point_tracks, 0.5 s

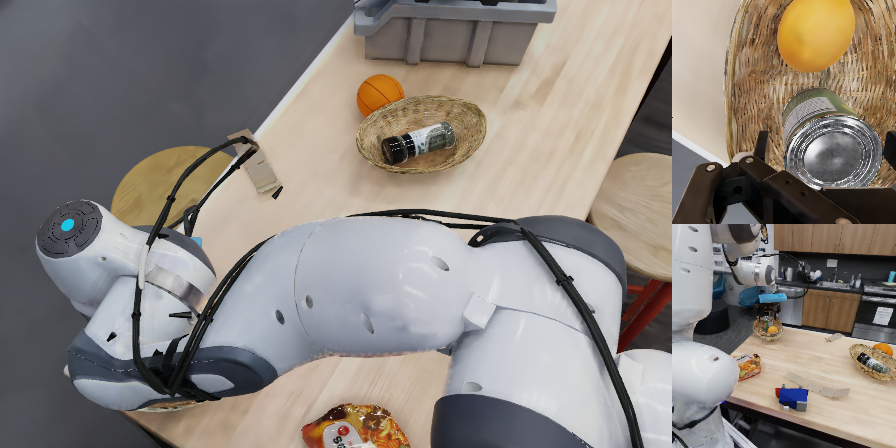R -261 174 955, 0 50 86, 13 86 -50, 88. Camera 997, 0 -50 -87
0: (129.4, 313.8, 0.852)
1: (152.3, 311.4, 0.982)
2: (151.4, 383.7, 0.928)

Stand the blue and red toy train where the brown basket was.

0: (127.2, 311.8, 0.848)
1: (150.3, 309.7, 0.979)
2: (149.4, 381.9, 0.925)
